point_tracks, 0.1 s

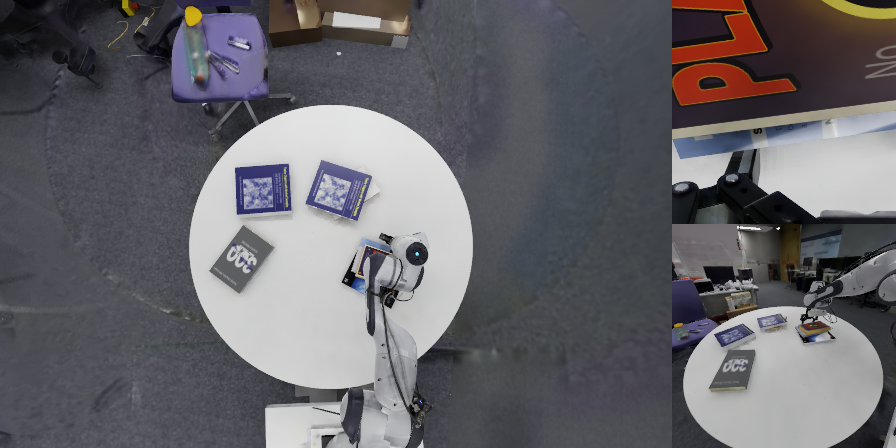R 242 76 1162, 1 -4 100, -89 -45 -1, 87. Camera 1168, 0 -10 -99
0: (399.9, 245.4, 1.042)
1: (404.8, 247.8, 1.163)
2: (382.1, 236.4, 1.162)

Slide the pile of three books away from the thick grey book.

0: (397.4, 248.7, 1.035)
1: (402.2, 253.5, 1.154)
2: (379.3, 241.6, 1.155)
